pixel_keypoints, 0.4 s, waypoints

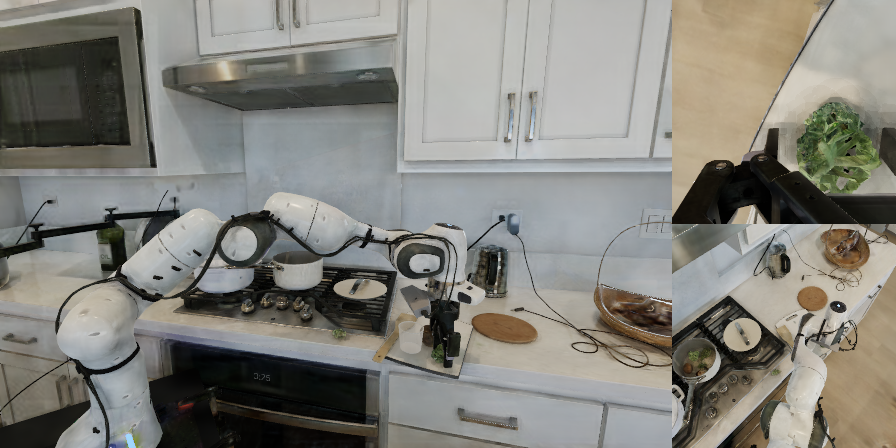R 275 343 843, 0 99 17, -4 -17 98, 70. Camera 515, -1 -98 -18

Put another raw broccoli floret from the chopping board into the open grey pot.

R609634504614714501600682509
